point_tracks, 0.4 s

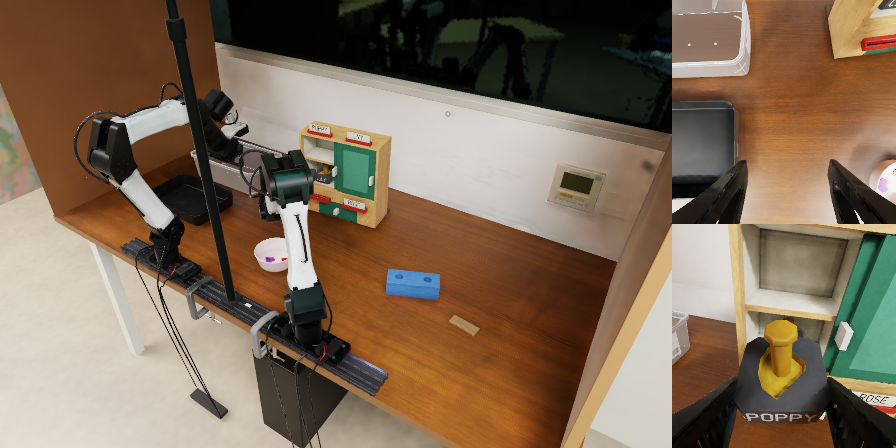R -104 -136 1452, 42 -41 81, 91 14 -40, 60. L -311 -189 1444, 28 47 84, 83 32 -46, 56. Camera 901, -1 -82 -57
0: (281.9, 193.7, 1.355)
1: (290.6, 178.1, 1.468)
2: (313.7, 180.8, 1.436)
10: (213.9, 136.7, 1.343)
11: (242.6, 164.9, 1.426)
12: (224.3, 158.2, 1.461)

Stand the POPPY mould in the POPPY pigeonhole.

0: (281.9, 181.2, 1.347)
1: (297.9, 163.0, 1.443)
2: (309.2, 165.8, 1.428)
10: (213.8, 136.7, 1.343)
11: (242.6, 164.9, 1.426)
12: (224.2, 158.3, 1.461)
